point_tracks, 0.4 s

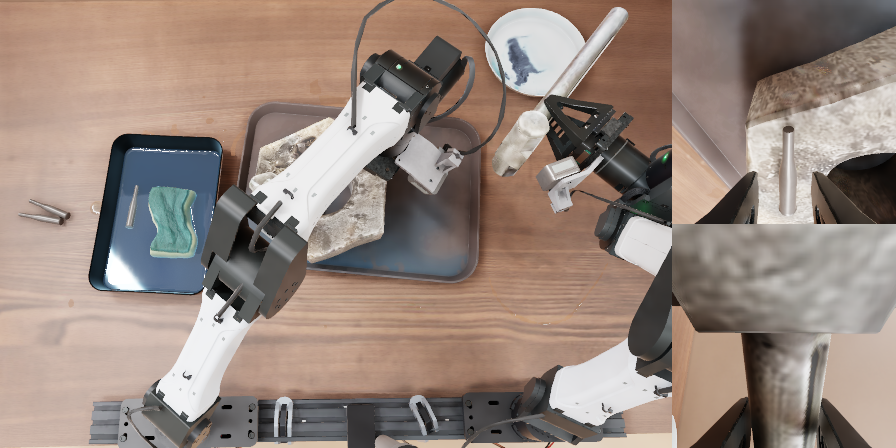R 295 -158 779, -72 -67 19, 1 -29 -96, 31. L 64 -104 859, -7 15 99, -50 85 -16, 26. Camera 913, 1 -30 -95
0: (620.9, 165.5, 0.756)
1: (543.2, 117.7, 0.803)
2: (557.0, 100.0, 0.754)
10: (391.3, 131.1, 0.740)
11: (370.6, 168.2, 0.855)
12: (385.6, 143.0, 0.863)

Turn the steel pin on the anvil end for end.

0: (620.8, 165.5, 0.756)
1: (547.1, 112.5, 0.788)
2: (552.5, 105.6, 0.769)
10: (391.9, 138.5, 0.779)
11: (368.8, 176.4, 0.890)
12: (383.0, 153.2, 0.901)
